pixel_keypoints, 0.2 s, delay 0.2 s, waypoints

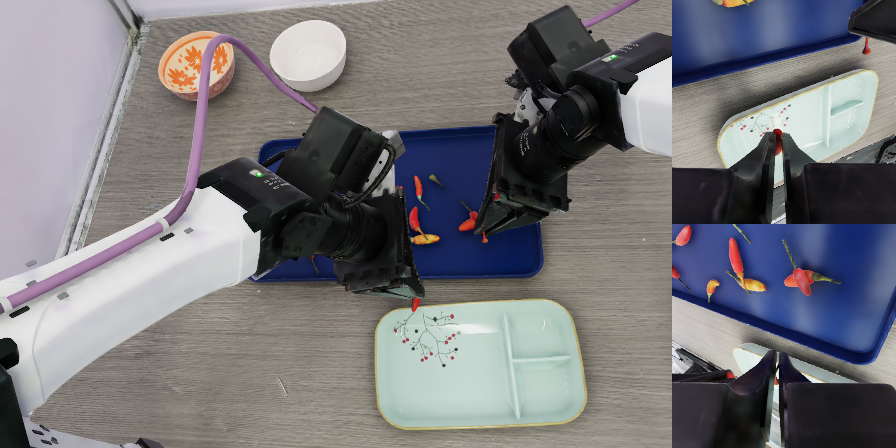R 166 -4 687, -30 33 89, 94 26 22, 3. L 80 63 663, 61 20 77, 79 -17 -58, 7. Camera 704, -20 -45 -87

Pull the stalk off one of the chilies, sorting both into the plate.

R748522429679566453697570448 L517638523574663537555664528
